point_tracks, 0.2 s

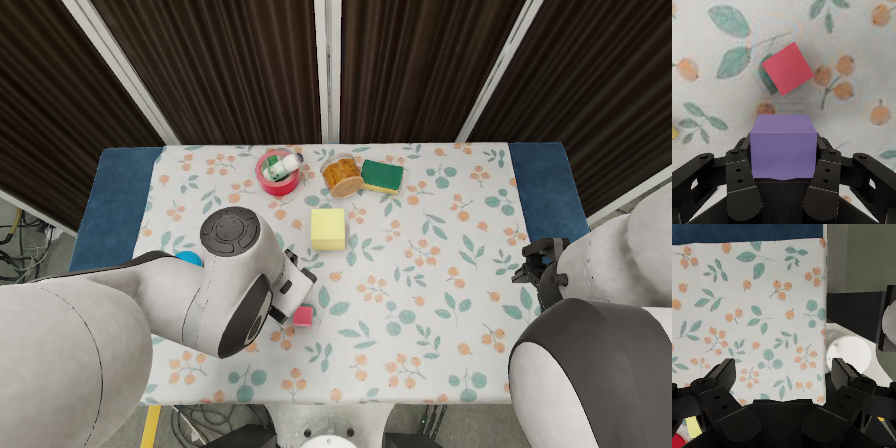R 239 115 454, 3 40 92, -3 92 -40, 85. L -118 134 723, 1 39 92, -59 75 -31, 47. Camera 773, -2 -39 -92
0: (584.3, 294.2, 0.345)
1: (520.1, 274.9, 0.475)
2: (534.9, 360.4, 0.433)
10: (264.9, 276.1, 0.612)
11: (265.5, 305.3, 0.713)
12: (287.1, 278.2, 0.733)

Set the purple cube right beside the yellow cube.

10: (273.8, 269.5, 0.616)
11: (279.3, 291.4, 0.722)
12: (289.1, 281.5, 0.730)
